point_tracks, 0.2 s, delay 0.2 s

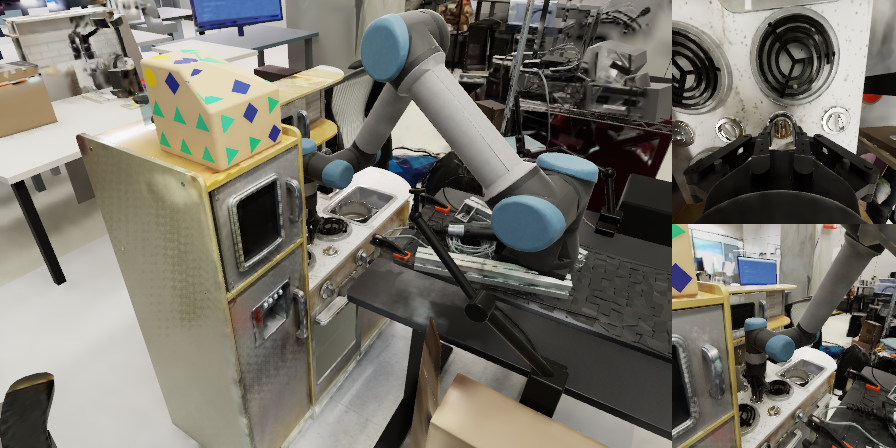R -92 32 1374, 0 84 54, 78 34 -52, 29. Camera 869, 0 -84 -54
0: (304.8, 200.4, 1.309)
1: (300.2, 231.5, 1.387)
2: (312.2, 237.0, 1.361)

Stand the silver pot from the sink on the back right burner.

0: (305.8, 194.5, 1.293)
1: (301.1, 226.1, 1.371)
2: (313.2, 231.7, 1.345)
